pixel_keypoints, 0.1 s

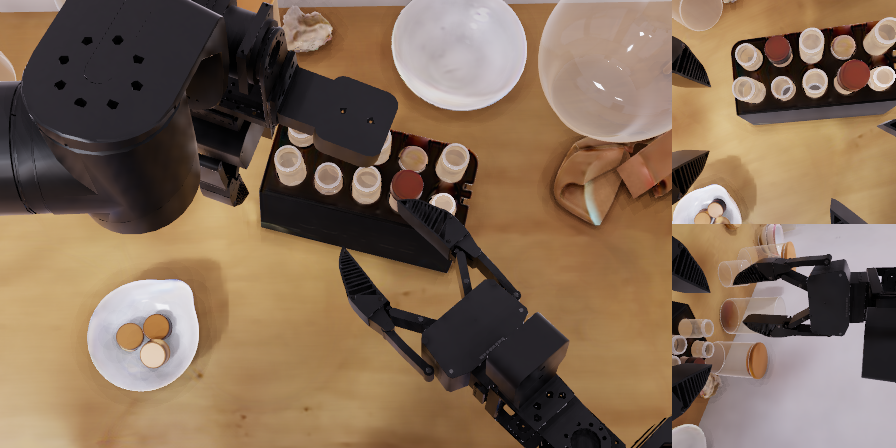R 33 8 674, -63 -69 36, 77 -62 16, 59. L -81 -59 713, 0 26 97, -35 90 -24, 54. Camera 858, 0 -25 -97

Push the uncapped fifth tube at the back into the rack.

R645680486509569486583476487 L370331470374472474410351476
